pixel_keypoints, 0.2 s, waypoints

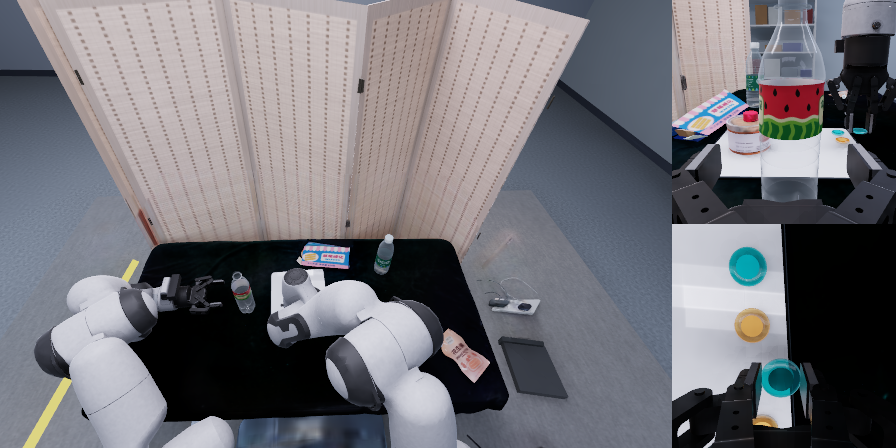R -133 375 1150, -6 69 72, 7 72 -69, 26. L -419 252 1168, 99 -7 15, 15 72 -68, 85. Camera 1156, 4 -69 -72

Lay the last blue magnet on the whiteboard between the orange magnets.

R458629519460646513460659522 L352608500385624497388583503
